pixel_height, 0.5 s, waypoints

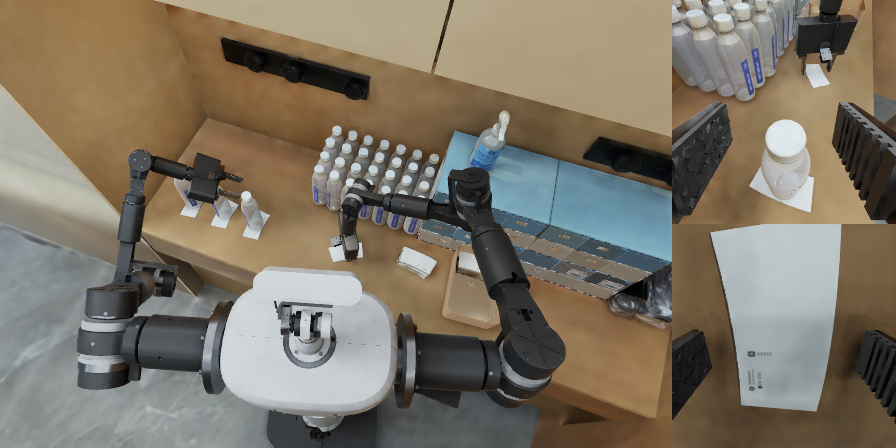R 52 1321 607, -1 100 0, -17 0 99, 80. L -299 1099 712, 87 50 -1, -1 0 -100, 54. Camera 1346, 1 88 47, 100 -1 0

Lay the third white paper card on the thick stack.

R346250016500500500501 L237188247500500500499
